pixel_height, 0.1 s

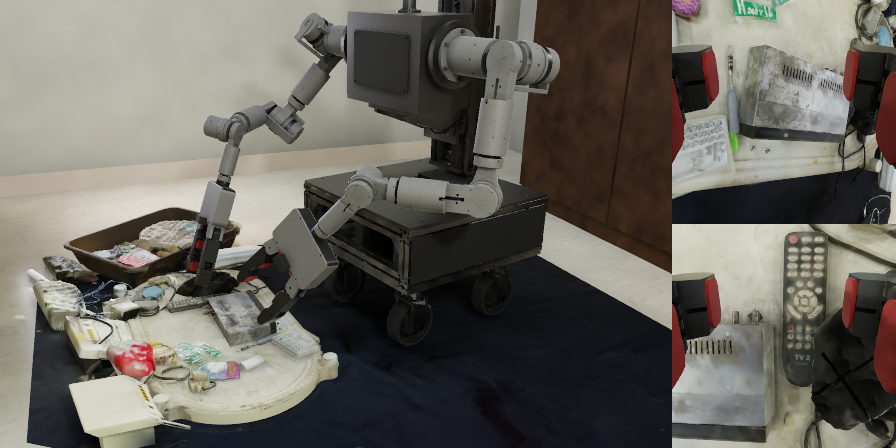R -424 842 1854, -28 93 -24, -39 12 91, 106. L -214 785 1587, -60 73 32, -42 -63 65, 106. Base. Camera 953, 0 34 94, 100 0 0

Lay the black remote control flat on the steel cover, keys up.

R195275111503500500500 L256297169500500500500 B500500500
